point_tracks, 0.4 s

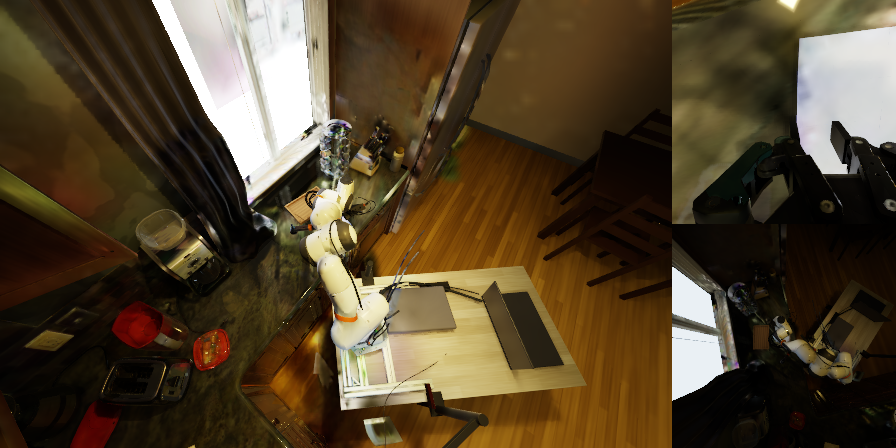R 45 -36 1527, -1 54 84, -81 48 -32, 37. Camera 1267, 0 -54 -84
0: (344.0, 206.6, 1.426)
1: (346.9, 216.0, 1.536)
2: (339.5, 220.4, 1.518)

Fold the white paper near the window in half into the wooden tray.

0: (344.2, 207.1, 1.427)
1: (344.8, 218.0, 1.531)
2: (342.2, 219.5, 1.524)
